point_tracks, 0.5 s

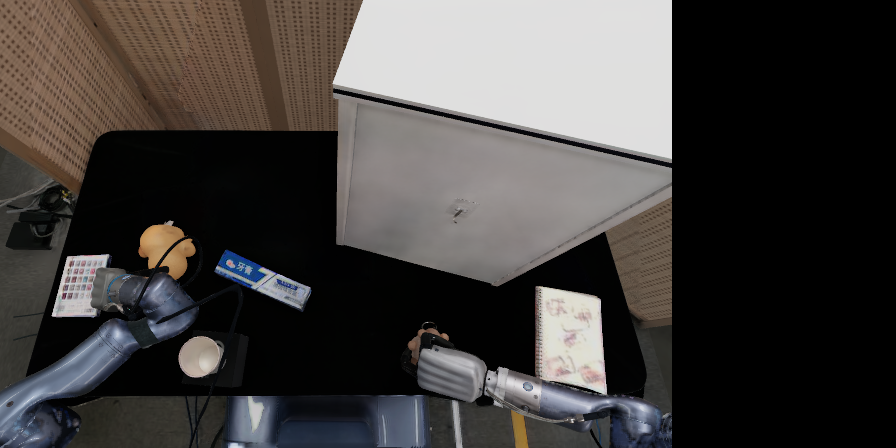R 182 242 703, 2 9 100, -100 -4 3, 60, tips -10 92 124, -20 140 143, -21 85 84, -35 80 71, -51 87 61. L -413 109 793, 27 -11 96, -95 12 29, 95, tips -18 81 135, -13 161 136, 6 84 83, 22 84 71, 39 90 64. Camera 886, 1 -38 -93
0: (447.9, 367.7, 0.584)
1: (451.1, 350.2, 0.702)
2: (409.6, 348.1, 0.704)
3: (-0.010, 0.092, 0.124)
4: (-0.020, 0.140, 0.143)
5: (-0.021, 0.085, 0.084)
6: (-0.035, 0.080, 0.071)
7: (-0.051, 0.087, 0.061)
10: (96.6, 289.3, 0.679)
11: (125.6, 275.9, 0.810)
12: (167.9, 271.8, 0.777)
13: (-0.018, 0.081, 0.135)
14: (-0.013, 0.161, 0.136)
15: (0.006, 0.084, 0.083)
16: (0.022, 0.084, 0.071)
17: (0.039, 0.090, 0.064)

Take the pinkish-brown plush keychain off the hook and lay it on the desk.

0: (442.0, 371.3, 0.635)
1: (433.7, 361.0, 0.752)
2: (417.0, 360.8, 0.752)
3: (-0.010, 0.091, 0.125)
10: (96.7, 289.4, 0.679)
11: (125.5, 275.9, 0.810)
12: (167.9, 271.9, 0.777)
